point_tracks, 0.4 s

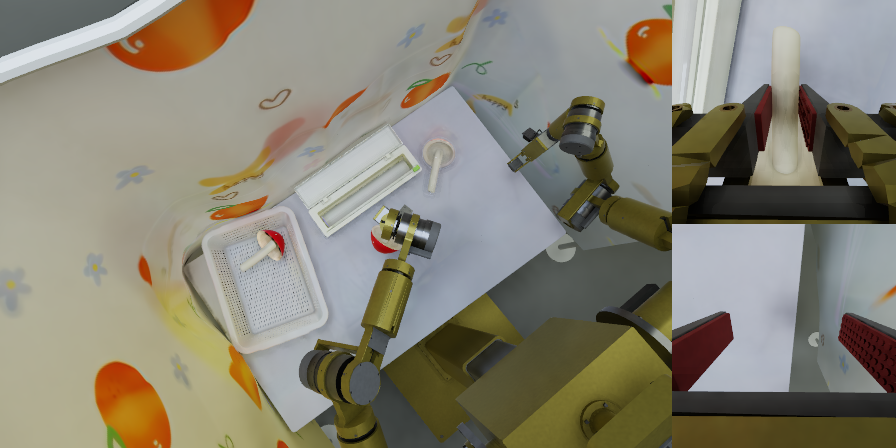R 530 -185 1263, 4 16 99, 80 -60 6, 83. L 166 1 1220, 17 0 98, 77 62 -14, 21. Camera 1334, 0 -15 -99
0: (541.6, 144.3, 1.145)
1: (510.0, 169.3, 1.260)
2: (538.1, 147.6, 1.266)
10: (395.2, 224.4, 1.102)
11: (403.0, 229.1, 1.218)
12: (391.2, 219.8, 1.223)

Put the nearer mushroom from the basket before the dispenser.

0: (541.6, 144.3, 1.145)
1: (509.9, 169.3, 1.260)
2: (538.0, 147.6, 1.266)
10: (393.8, 226.0, 1.127)
11: (398.6, 228.2, 1.244)
12: (392.9, 223.7, 1.247)
